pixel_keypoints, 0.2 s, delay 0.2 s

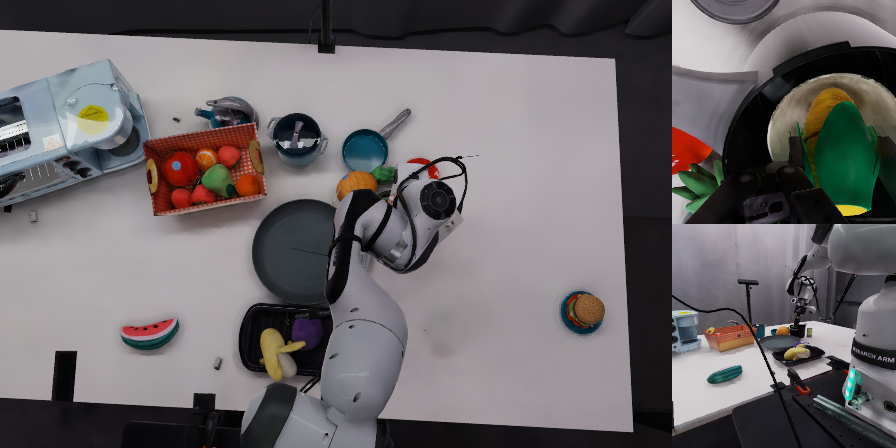R 114 -27 1283, -18 4 98, -73 67 -16, 47. Camera 1317, 0 -19 -98

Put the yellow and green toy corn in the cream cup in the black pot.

R565477502555475500547486505
